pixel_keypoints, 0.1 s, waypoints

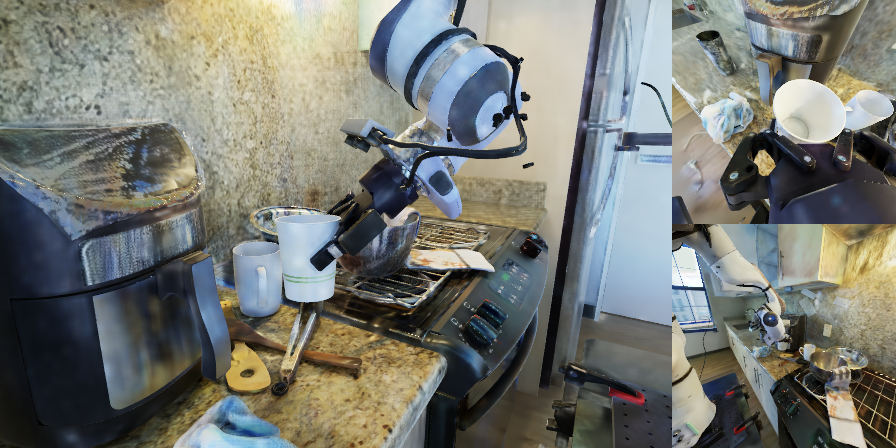R -34 42 566, -76 65 4, -16 -24 96, 80. Camera 335, 0 -97 -25

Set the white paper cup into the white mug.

R519445562458541575459510571
